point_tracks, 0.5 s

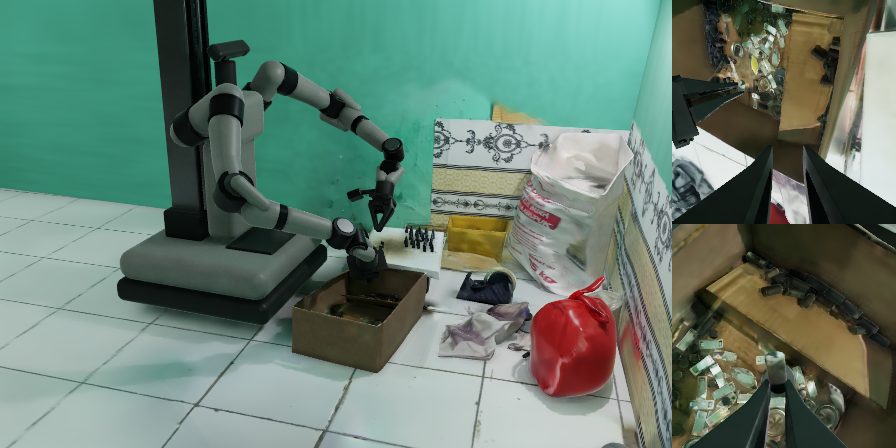R 88 158 1833, 5 62 78, 98 -17 7, 9. L 125 9 1941, -17 97 -20, 28 24 93, 20. Camera 918, 0 -94 -34
0: (366.8, 255.5, 1.739)
1: (362.3, 281.6, 1.832)
2: (372.7, 279.7, 1.834)
10: (384.8, 188.3, 1.964)
11: (379.8, 228.8, 1.959)
12: (376.8, 225.6, 1.922)

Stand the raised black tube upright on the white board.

0: (362.1, 246.2, 1.753)
1: (363.6, 265.9, 1.858)
2: (372.1, 266.1, 1.853)
10: (383.8, 197.1, 1.948)
11: (376.6, 236.7, 1.922)
12: (373.9, 230.9, 1.886)
